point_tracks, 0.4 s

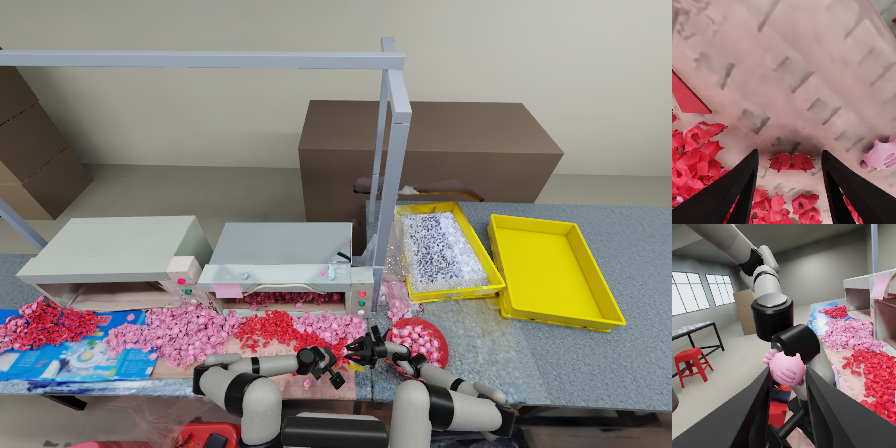R 35 431 1027, -98 -1 -21, -17 -57 81, 27. L -56 562 1185, -3 67 74, -75 48 -46, 51. Camera 1255, -1 -70 -72
0: (380.2, 349.5, 1.053)
1: (347.8, 358.7, 1.008)
2: (345.0, 346.0, 1.046)
10: (321.5, 358.3, 1.096)
11: (314.4, 375.3, 1.169)
12: (328.5, 362.5, 1.201)

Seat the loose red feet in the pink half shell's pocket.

0: (380.2, 349.5, 1.053)
1: (347.7, 358.2, 1.010)
2: (345.1, 346.5, 1.045)
10: (321.5, 359.1, 1.094)
11: (314.2, 376.4, 1.166)
12: (328.6, 363.6, 1.199)
